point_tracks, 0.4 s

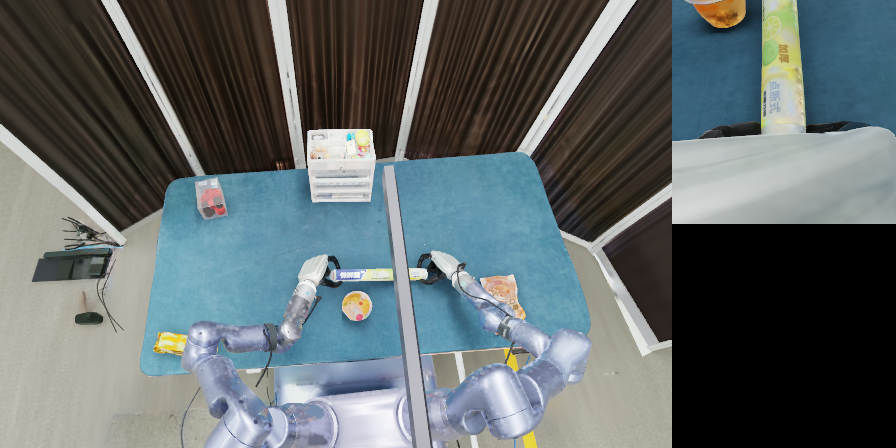R 272 160 1295, -76 41 51, -7 -83 56, 36, tips -3 93 116, -15 124 138, -22 84 85, -38 77 76, -54 79 68. L 10 159 1245, 79 26 55, -9 -85 52, 36, tips -6 90 118, 8 121 141, 19 82 84, 32 76 70, 49 80 63. Camera 1256, -1 -45 -89
0: (454.5, 260.5, 1.234)
1: (422.2, 281.8, 1.280)
2: (418.9, 266.2, 1.311)
3: (-0.003, 0.093, 0.116)
4: (-0.015, 0.124, 0.138)
5: (-0.022, 0.084, 0.085)
6: (-0.038, 0.077, 0.076)
7: (-0.054, 0.079, 0.068)
10: (307.1, 267.8, 1.178)
11: (338.6, 267.2, 1.259)
12: (340.2, 283.8, 1.231)
13: (-0.006, 0.090, 0.118)
14: (0.008, 0.121, 0.141)
15: (0.019, 0.082, 0.084)
16: (0.032, 0.076, 0.070)
17: (0.049, 0.080, 0.063)

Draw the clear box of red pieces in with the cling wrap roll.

0: (454.4, 260.5, 1.234)
1: (423.0, 286.0, 1.272)
2: (418.0, 262.3, 1.319)
3: (-0.004, 0.088, 0.123)
4: (-0.014, 0.134, 0.140)
10: (306.9, 267.6, 1.178)
11: (339.1, 272.0, 1.250)
12: (339.7, 277.9, 1.239)
